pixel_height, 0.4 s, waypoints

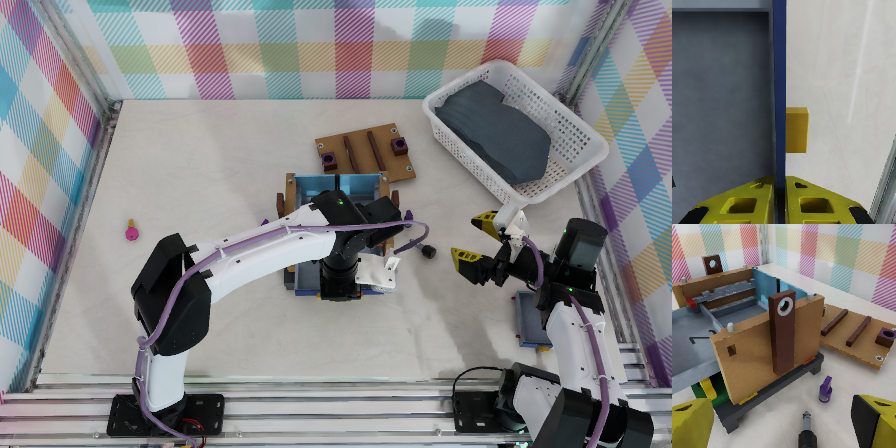R 219 777 420, -79 21 58, 59 0 80, 68. L -3 848 355, 0 100 -1, 1 -1 -100, 5. Camera 967, -1 87 50, 100 1 0

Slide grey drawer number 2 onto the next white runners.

R467237190500500499501 L340282121500499500495
